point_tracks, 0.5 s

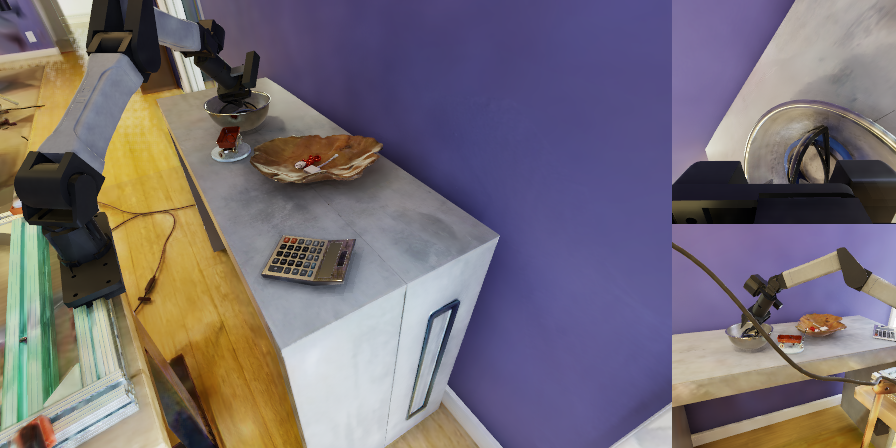R -292 -375 1031, 41 21 89, -9 98 -19, 30. Camera 433, -4 -77 -64
0: (210.3, 76.6, 0.925)
1: (240.8, 92.7, 1.036)
2: (238.4, 107.8, 1.026)

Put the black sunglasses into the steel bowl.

0: (201.4, 52.4, 0.875)
1: (235.1, 66.3, 0.989)
2: (231.4, 91.5, 0.975)
